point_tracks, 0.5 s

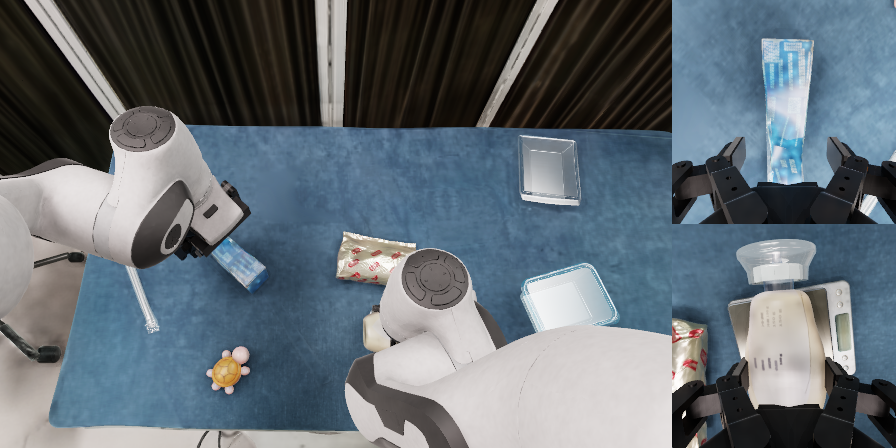R 103 180 794, 0 38 93, -6 92 -38, 60. L -213 19 821, -1 38 92, -65 70 -29, 72. Camera 856, 0 -38 -92
0: (407.2, 317.4, 0.683)
1: (397.5, 307.7, 0.809)
2: (397.1, 356.0, 0.779)
10: (194.6, 206.2, 0.710)
11: (193.7, 253.9, 0.808)
12: (232.3, 216.5, 0.835)

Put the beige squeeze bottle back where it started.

0: (420.2, 297.6, 0.644)
1: (408.1, 294.4, 0.768)
2: (407.7, 338.1, 0.741)
10: (194.6, 206.3, 0.710)
11: (193.8, 253.9, 0.808)
12: (232.2, 216.5, 0.835)
